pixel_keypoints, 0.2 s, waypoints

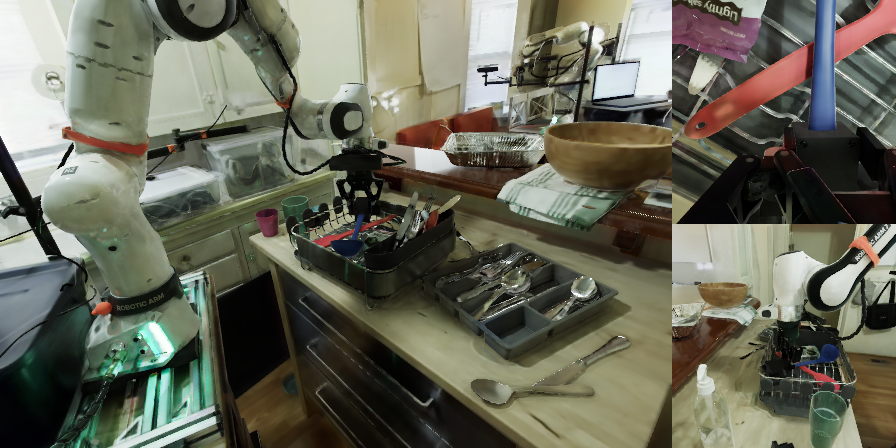R 76 -44 984, 8 91 40, -96 -3 27, 46. Camera 515, -10 -90 -43

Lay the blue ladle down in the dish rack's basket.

R523430509539488504512487513
